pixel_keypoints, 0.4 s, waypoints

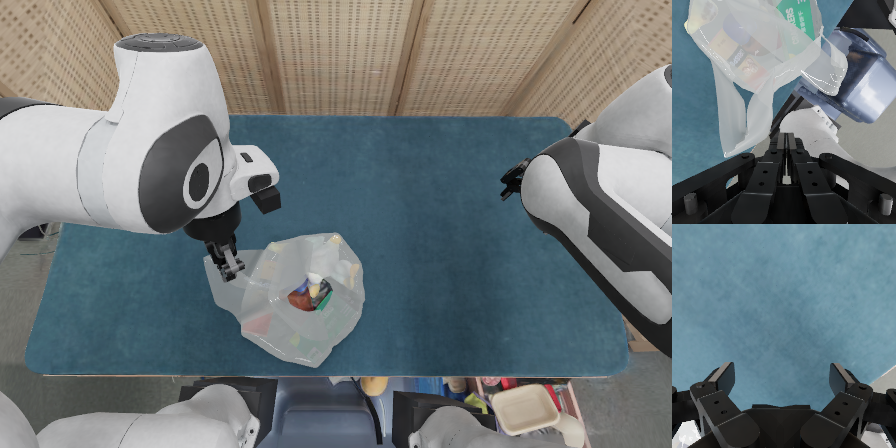R 345 -21 653, -2 34 94, 71 66 -23, 85. L -165 69 548, -5 68 73, 55 63 -55, 2. Camera 881, 1 -35 -94

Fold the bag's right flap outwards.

R731423531666448522718494528 L408513598420589590413580580
